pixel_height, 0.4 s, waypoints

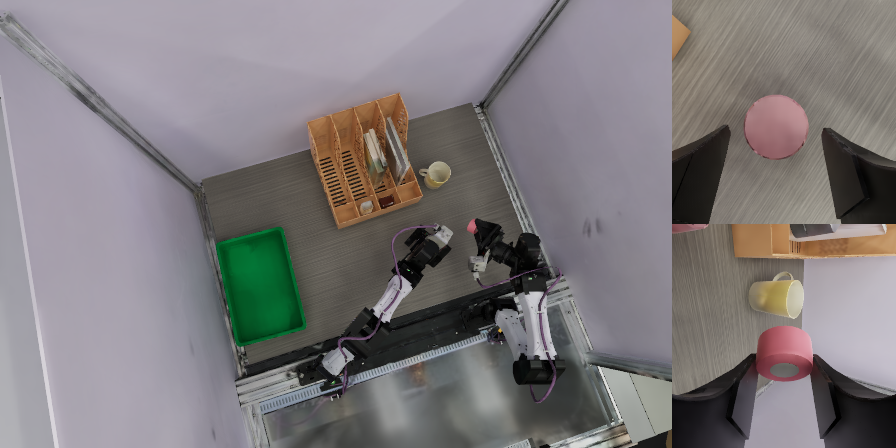R 459 1317 261, -70 44 56, -16 -87 47, 44. L 330 1446 233, 51 60 62, 77 0 -64, 77. Camera 1534, 0 98 20, 100 0 0

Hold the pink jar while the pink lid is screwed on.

R476228216501500500456 L430241086501499499499
